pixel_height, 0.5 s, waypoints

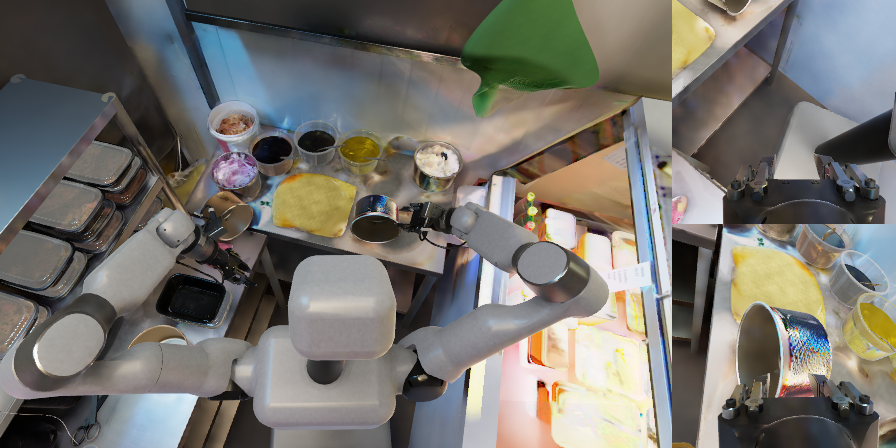R 203 1068 649, -48 73 49, 30 -39 87, 43. L -239 1022 419, 46 89 -3, 36 -22 -91, 43. Camera 1243, 0 86 50, 100 0 0

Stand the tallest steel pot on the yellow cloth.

R392221178554473481501 L201331189507502517501
